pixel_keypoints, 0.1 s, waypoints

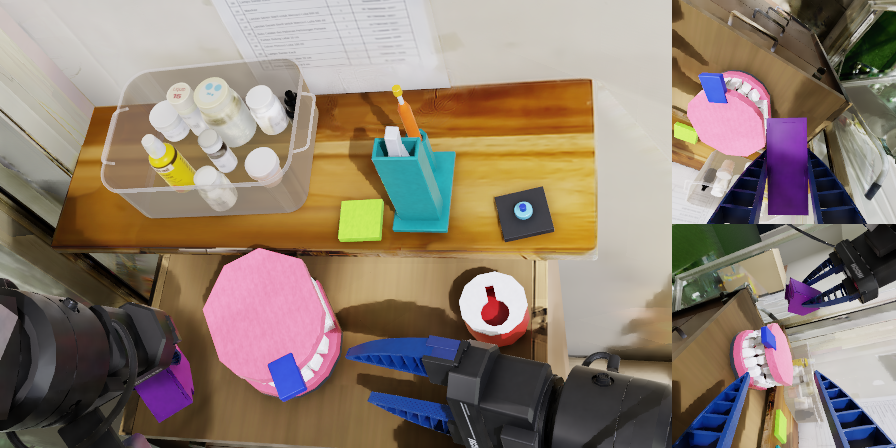R 33 129 682, -87 -10 48, -29 -68 -67, 64. L -163 125 696, 21 20 96, -84 53 8, 36. Camera 717, -28 -44 -85

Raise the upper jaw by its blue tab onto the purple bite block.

R643777520524766516495701510 L243705499304721498323704502
